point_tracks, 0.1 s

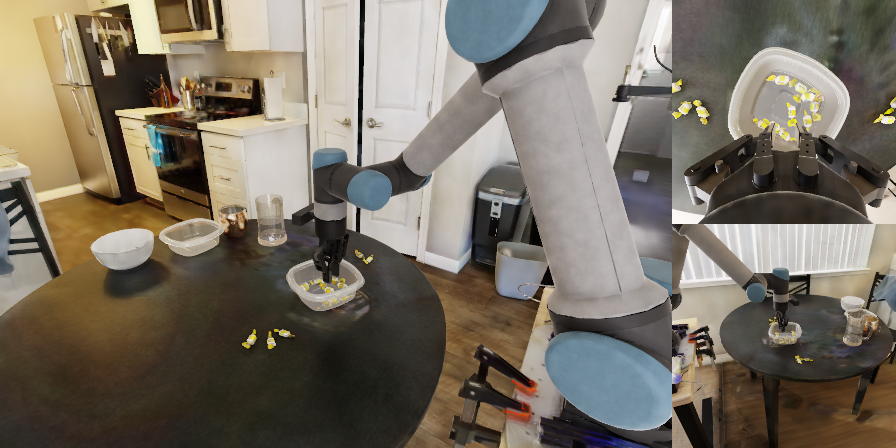R -11 120 901, 1 91 41, 52 -35 78, 31. Camera 551, -1 -91 -41
0: (330.8, 228.3, 0.852)
1: (325.9, 277.4, 0.881)
2: (336.9, 267.9, 0.921)

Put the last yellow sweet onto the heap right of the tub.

0: (330.0, 228.9, 0.857)
1: (326.6, 276.9, 0.889)
2: (334.8, 268.9, 0.923)
